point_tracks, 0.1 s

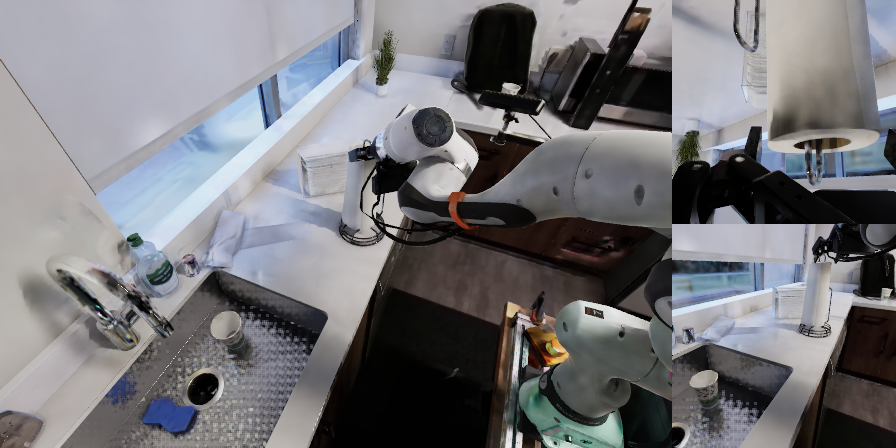R 95 -187 866, -20 -7 98, -96 19 -19, 88. Camera 805, 0 -70 -71
0: (386.4, 148.4, 0.748)
1: (388.9, 152.5, 0.876)
2: (351.8, 158.5, 0.855)

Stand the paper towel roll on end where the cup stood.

0: (383.4, 149.0, 0.764)
1: (386.1, 152.9, 0.891)
2: (349.6, 158.8, 0.870)
